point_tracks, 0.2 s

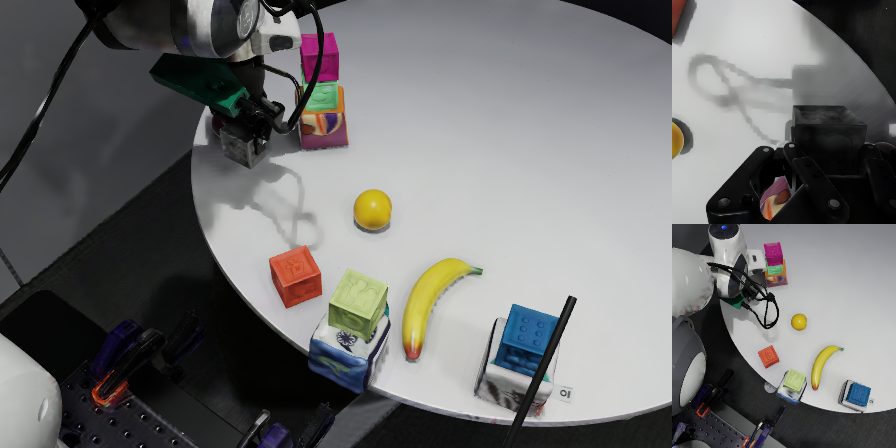R -136 -127 977, -1 65 76, -83 -43 35, 45. Camera 754, 0 -64 -77
0: (238.7, 75.7, 0.886)
1: (263.7, 149.0, 0.966)
2: (230.1, 132.5, 0.989)

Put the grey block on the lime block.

0: (248.3, 82.3, 0.853)
1: (262.8, 151.7, 0.941)
2: (249.5, 145.3, 0.950)
